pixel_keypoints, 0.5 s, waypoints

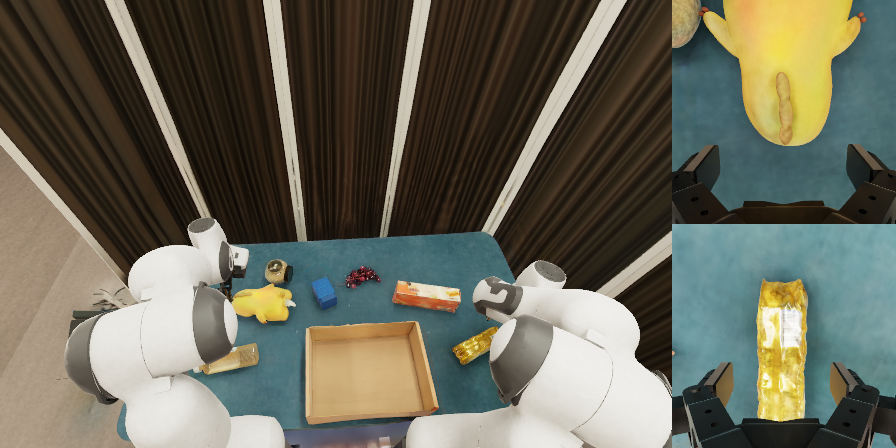R 515 328 1004, 1 66 75, 43 67 -60, 67. L -354 219 1091, 1 66 75, 1 75 -66, 85. Camera 1107, -1 -66 -75

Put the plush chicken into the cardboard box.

R661647543640656536656686543 L394584545400631544406590540
